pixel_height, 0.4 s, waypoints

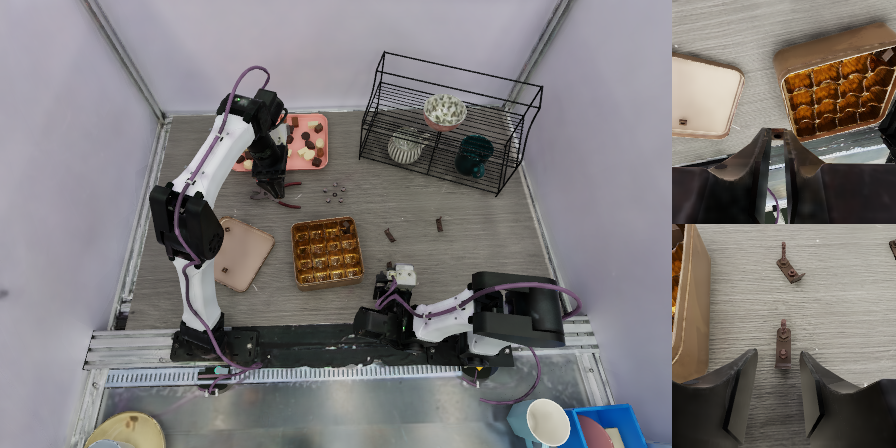R 129 902 310, 3 24 97, 100 0 -4, 36. L -148 769 481, 17 98 3, 98 -17 -6, 12. Camera 939, -1 89 45, 100 1 0

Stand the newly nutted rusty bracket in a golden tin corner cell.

R390275020499500500501 L279191170500500500488
